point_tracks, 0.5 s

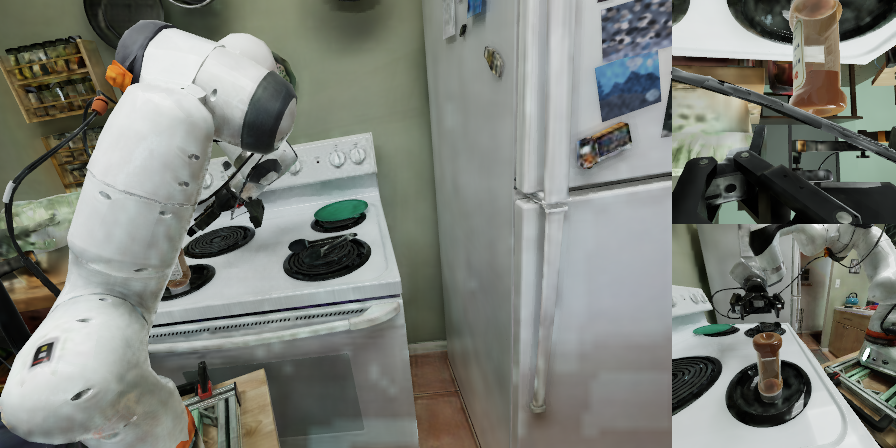R -387 13 968, -78 61 13, 11 35 -93, 88. Camera 466, -16 -91 -38
0: (225.1, 201.2, 0.952)
1: (196.9, 221.9, 1.019)
2: (186.4, 236.4, 0.918)

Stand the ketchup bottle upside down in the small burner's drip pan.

0: (224.7, 201.0, 0.953)
1: (196.5, 221.7, 1.019)
2: (186.1, 236.2, 0.919)
